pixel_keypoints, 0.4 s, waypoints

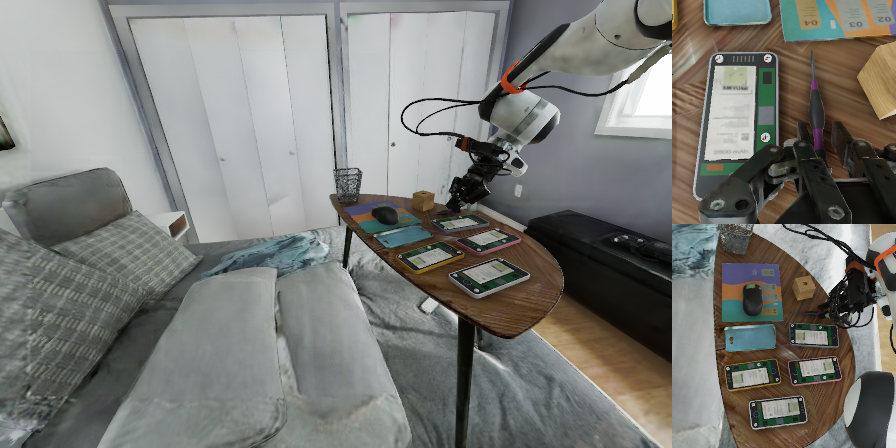R 358 -54 780, -59 78 20, -23 -40 89, 26. Camera 327, -5 -90 -42

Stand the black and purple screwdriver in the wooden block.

R641432507618483513610476502
